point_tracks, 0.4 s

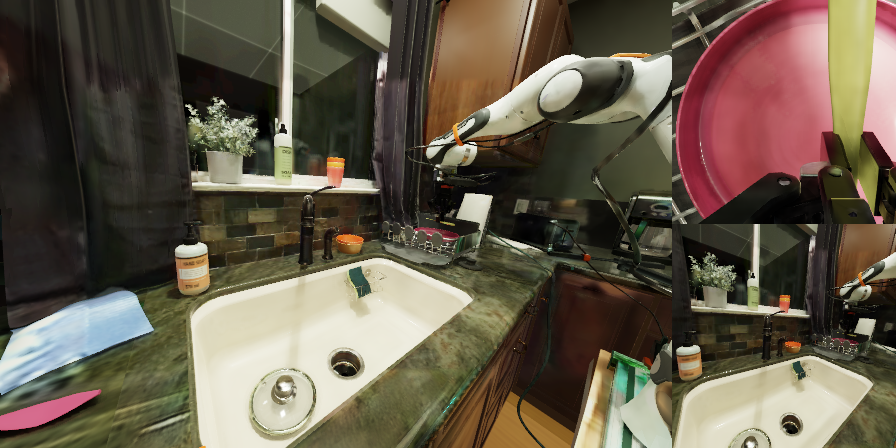R 465 -18 904, -5 99 9, -97 -3 -24, 13. Camera 305, 6 -98 -21
0: (442.5, 192.9, 0.894)
1: (443.0, 220.0, 0.908)
2: (436.8, 219.8, 0.901)

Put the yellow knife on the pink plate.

0: (441.6, 193.5, 0.896)
1: (441.2, 220.5, 0.909)
2: (437.4, 220.4, 0.905)
